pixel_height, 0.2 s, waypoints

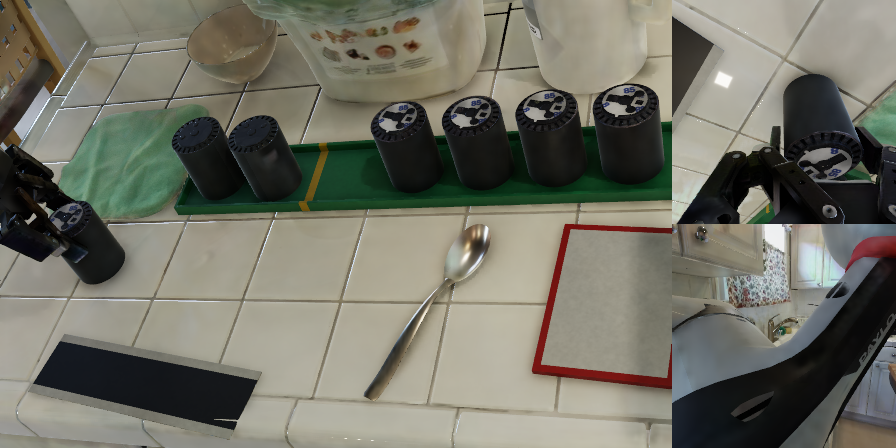R -518 647 705, 33 94 10, -27 -1 96, 67. Camera 708, -23 70 68, 95 31 0

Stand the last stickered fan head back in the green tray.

R075232062499500500459
